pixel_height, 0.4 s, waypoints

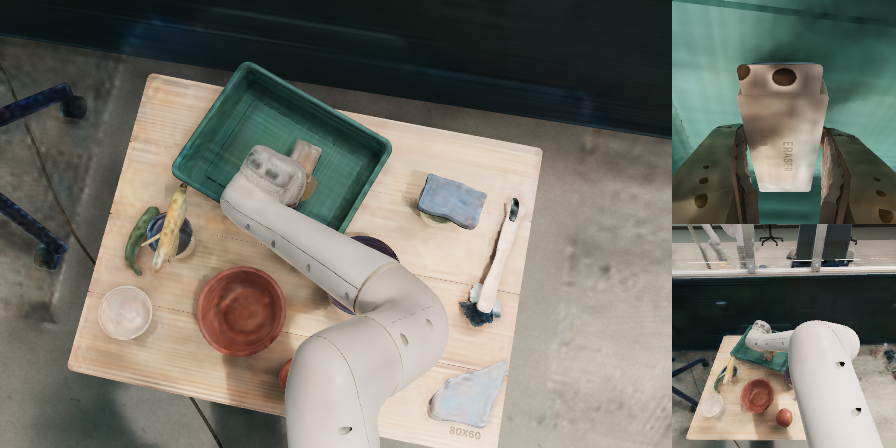R -70 1373 380, 13 95 28, -91 0 41, 58. Camera 1407, 1 98 21, 100 -1 0

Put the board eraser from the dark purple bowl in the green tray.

R271166031500500500498
